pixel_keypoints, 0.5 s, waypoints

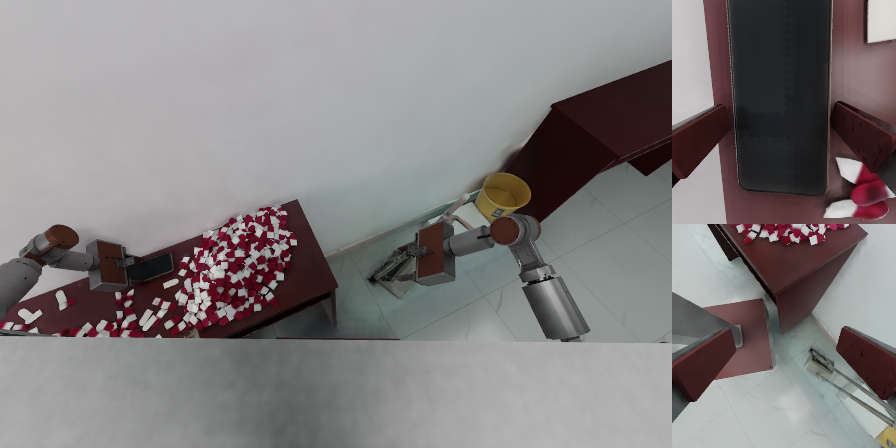R 189 113 832, -56 33 76, 18 -85 50, 84. L -682 163 1011, 26 28 92, 40 84 -37, 84. Base. Camera 974, -1 -51 -86

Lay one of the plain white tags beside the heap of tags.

R600543500565584500567535500 L268560478305581487301555474 B500500500
